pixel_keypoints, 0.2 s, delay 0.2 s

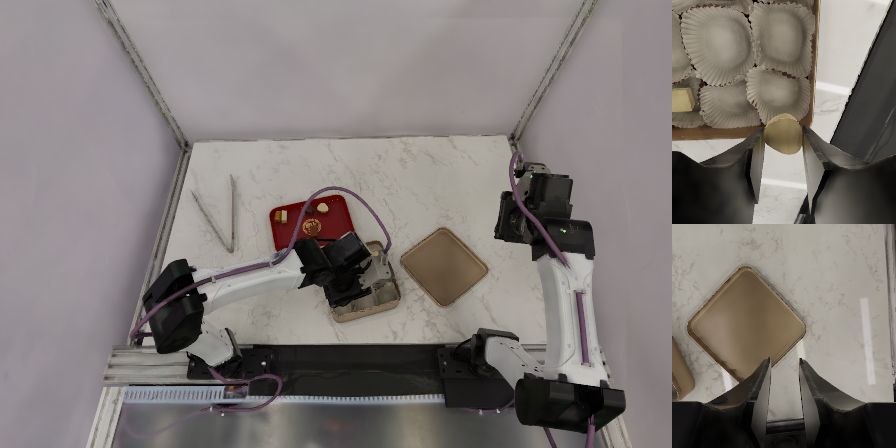R 375 8 822, 11 -19 97, 99 10 -10, 23. L 19 175 900, 41 40 82, 24 82 -52, 30. Camera 974, -3 -51 -86

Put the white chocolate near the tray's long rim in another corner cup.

R688524500655504500679507500 L495591548511627545507604541
